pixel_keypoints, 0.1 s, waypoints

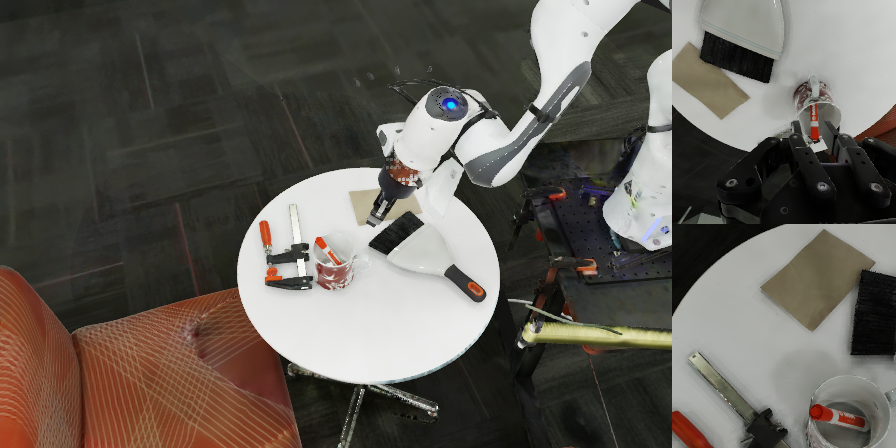R 81 -18 1273, -29 51 81, -41 70 -58, 31. Camera 1173, -1 -64 -77

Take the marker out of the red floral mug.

R544458509530490510518519508
